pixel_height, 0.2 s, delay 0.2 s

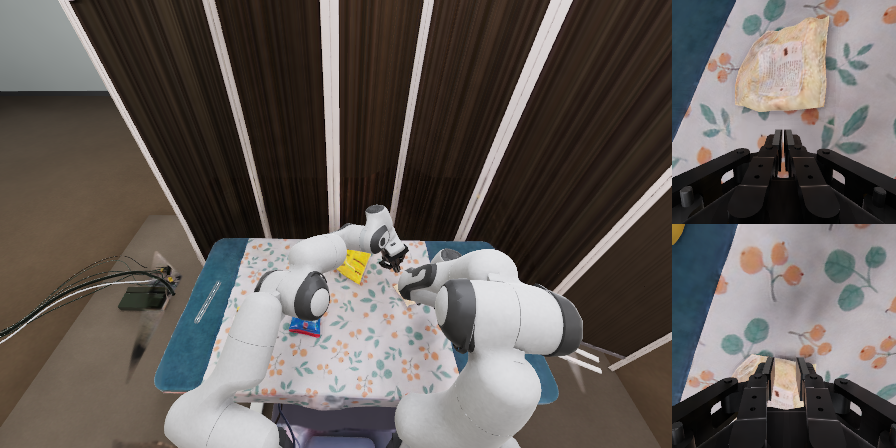R 320 1017 592, -6 99 13, -91 0 -41, 20. L 244 1020 746, 34 93 -13, -87 26 -43, 4. Camera 1104, -1 71 71, 100 1 0

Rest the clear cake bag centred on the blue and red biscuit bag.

R420304055500501500501 L396273052500501501498
